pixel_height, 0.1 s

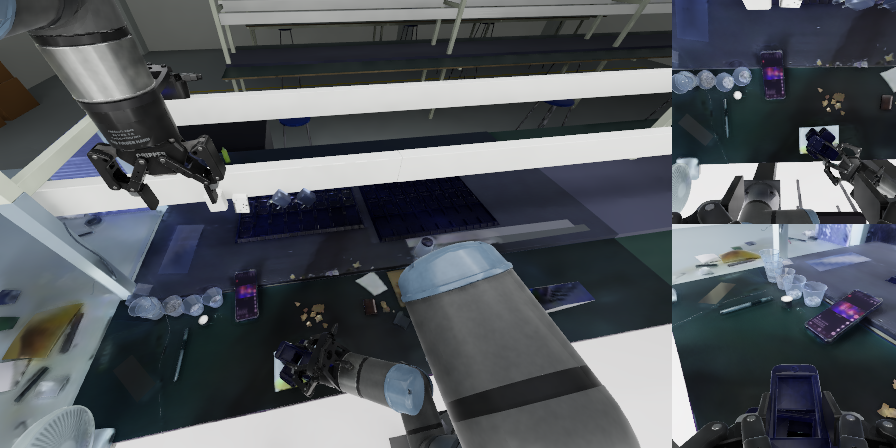R -105 704 178, -78 53 32, 38 0 93, 46. L -239 268 289, 0 100 -1, 99 0 15, 88. Camera 786, 0 74 67, 100 0 0

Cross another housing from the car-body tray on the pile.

R296357065500518501474 L186204518500500500501
